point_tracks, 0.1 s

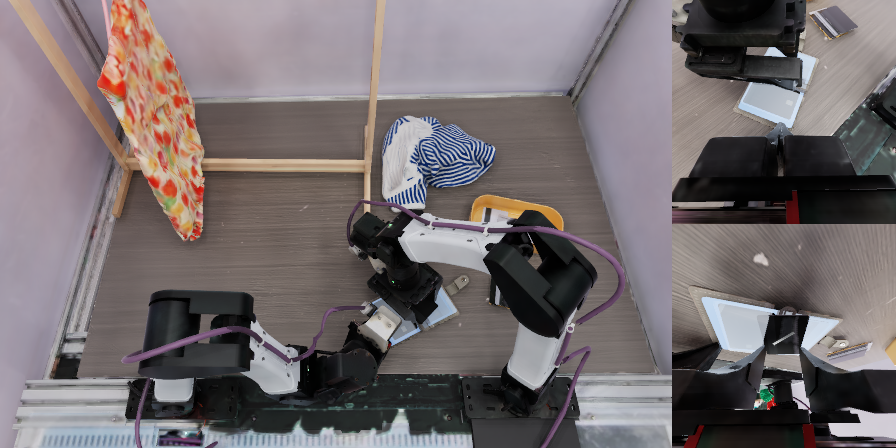R 165 160 980, 18 47 86, 71 -67 22, 54. L 93 221 955, 64 -37 68, 74 55 -39, 0. Camera 960, -3 -50 -87
0: (417.6, 282.8, 0.876)
1: (407.1, 318.5, 0.972)
2: (432.1, 292.2, 0.988)
10: (345.5, 374.9, 0.874)
11: (388.5, 342.2, 0.951)
12: (380.4, 335.5, 0.959)

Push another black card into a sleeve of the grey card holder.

0: (430.6, 275.4, 0.873)
1: (404.8, 318.6, 0.955)
2: (434.7, 290.0, 0.990)
10: (342.3, 375.7, 0.880)
11: (384.1, 345.1, 0.961)
12: (376.3, 338.3, 0.968)
